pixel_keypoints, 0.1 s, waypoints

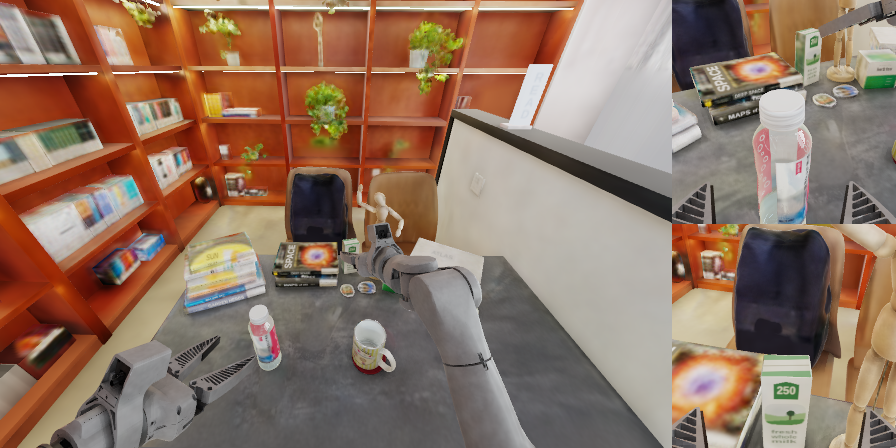R 73 86 752, -20 -3 98, 97 -13 20, 103. L -205 253 486, 36 -1 93, 91 23 -35, 85. Base. Camera 649, 0 -84 -55

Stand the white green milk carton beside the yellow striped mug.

R537546515501542508542532515 L338750500419709498376674502
